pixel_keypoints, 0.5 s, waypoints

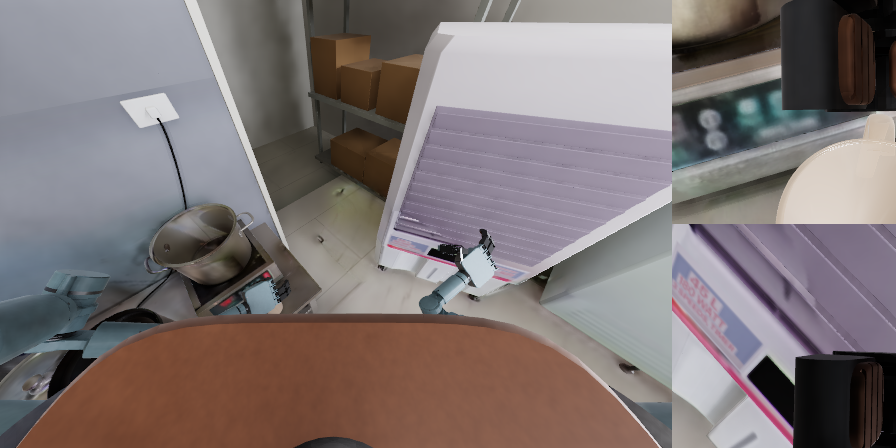R 465 91 726, -19 -6 98, -97 13 -18, 144, tips -79 -43 124, -125 -203 92, -100 -217 86, -14 -81 62, 5 -92 53. L -300 312 775, -66 27 70, 48 -57 67, 141, tips -81 49 120, -115 206 91, -90 218 86, -12 82 61, 8 92 54. Base. Camera 929, -1 -64 -77

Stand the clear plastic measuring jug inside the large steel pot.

R650545500638530501600540498i500499499m500500500 L442616528443592528413643520t501500500i500500500m500500500r500500500l500500500
